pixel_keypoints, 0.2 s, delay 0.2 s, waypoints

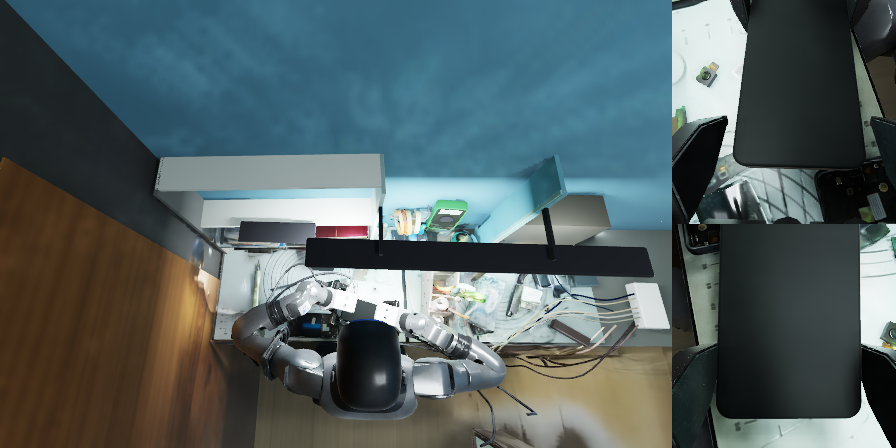R 123 276 1009, -63 10 77, 27 -90 34, 71. L 40 247 999, 65 43 63, -27 90 -34, 81. Camera 1105, -2 -35 -94

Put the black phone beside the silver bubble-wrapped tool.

R573647500539658503545621498 L491612509513657508522602509
